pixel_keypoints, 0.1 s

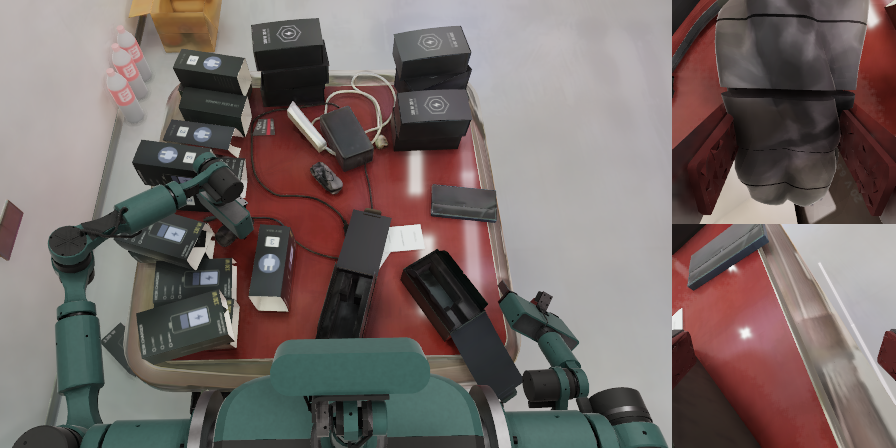R 415 161 1146, -5 -43 90, 85 45 26, 86. L -256 10 1249, 0 46 89, 73 61 -32, 39. Camera 1183, -1 -46 -89

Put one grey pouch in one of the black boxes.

R703655500664591500699620500 L387465490400504496394498486
